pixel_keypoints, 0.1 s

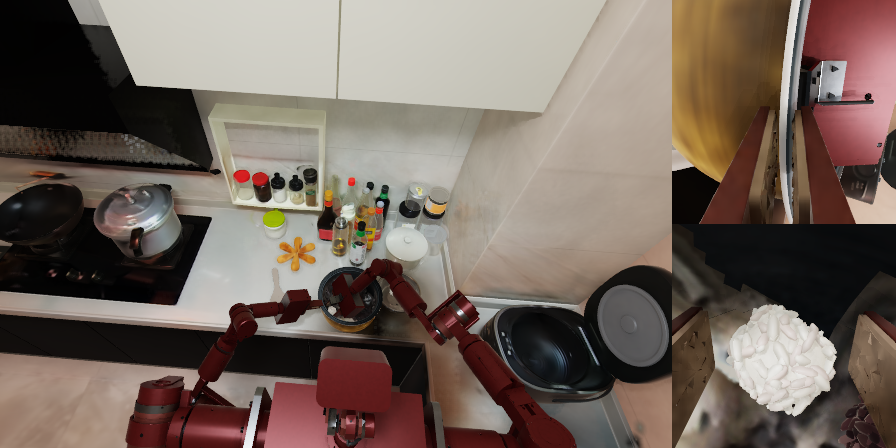R -16 326 1269, -56 64 53, -32 -75 58, 47. L -62 283 1180, 83 4 55, 42 -69 -59, 4. Camera 1224, 3 -64 -77

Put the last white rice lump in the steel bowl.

R514604502498639504493619499 L452624500483617503482621497
